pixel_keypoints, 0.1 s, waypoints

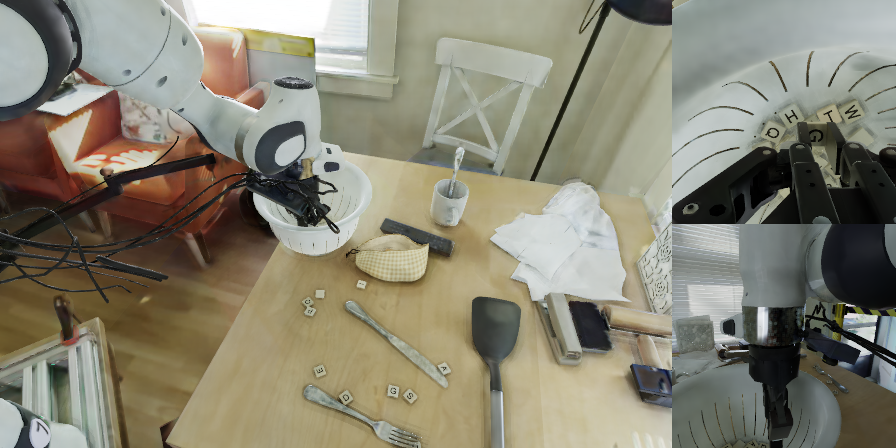R -71 6 873, 0 71 70, -83 -39 41, 17. Camera 688, -2 -72 -70

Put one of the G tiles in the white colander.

R471448518478510519471504511
